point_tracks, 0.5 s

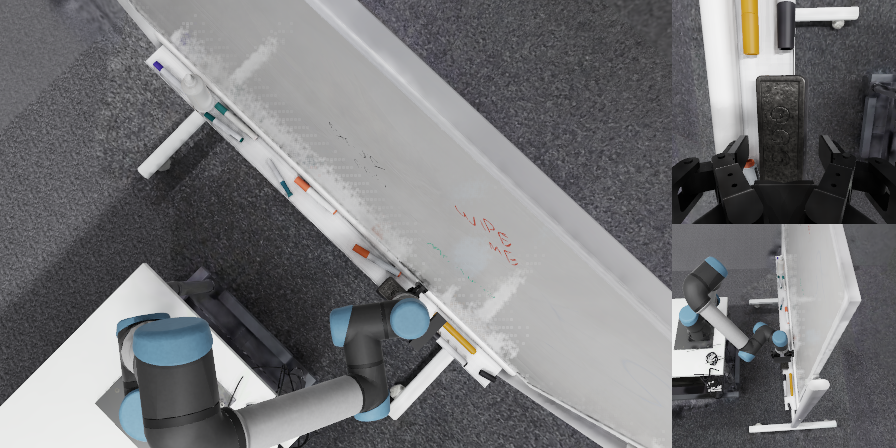R 158 190 1404, 5 2 100, -69 72 2, 63. Camera 1471, 0 -7 -100
0: (405.1, 308.9, 1.284)
1: (413.9, 290.4, 1.403)
2: (389.7, 315.3, 1.404)

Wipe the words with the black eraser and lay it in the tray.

0: (407.5, 304.6, 1.312)
1: (413.6, 288.8, 1.433)
2: (390.1, 313.4, 1.430)
